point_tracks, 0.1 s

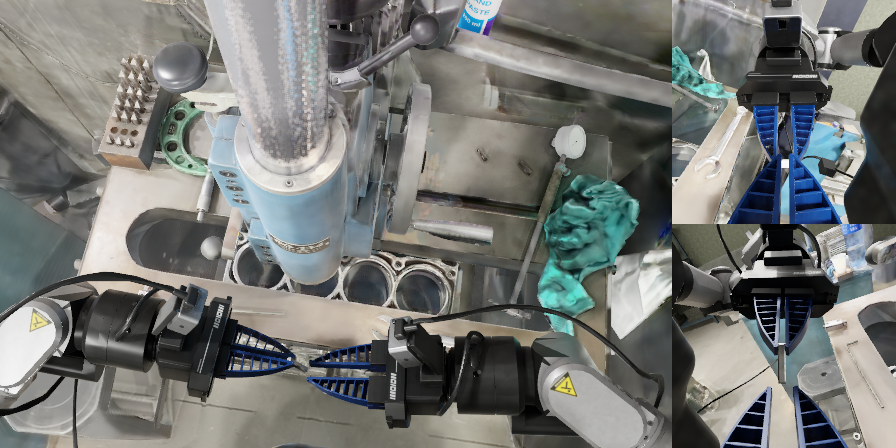R -20 184 707, -98 3 21, 11 -77 62, 16. L -64 164 690, 98 20 3, -13 76 -64, 5. Camera 878, 0 -31 -95
0: (418.2, 375.8, 0.682)
1: (318.2, 387.6, 0.695)
2: (321.8, 359.9, 0.718)
10: (184.5, 341.3, 0.686)
11: (281.1, 370.0, 0.682)
12: (285.1, 351.1, 0.698)

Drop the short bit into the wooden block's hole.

0: (418.2, 375.5, 0.682)
1: (318.3, 387.3, 0.696)
2: (321.8, 359.9, 0.718)
10: (181.6, 339.5, 0.685)
11: (278.7, 366.6, 0.682)
12: (281.9, 351.5, 0.695)
